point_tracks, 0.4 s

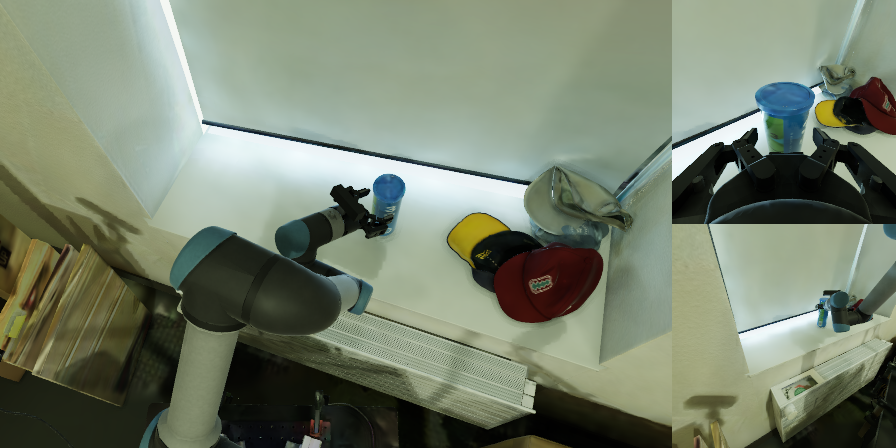R 107 -48 1259, 72 -29 63, 61 71 -36, 85. Camera 1257, 0 -46 -89
0: (344.7, 218.5, 1.184)
1: (365.5, 190.5, 1.278)
2: (392.2, 219.6, 1.240)

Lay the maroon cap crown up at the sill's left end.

0: (335.8, 220.5, 1.161)
1: (357.7, 191.8, 1.256)
2: (384.7, 221.4, 1.218)
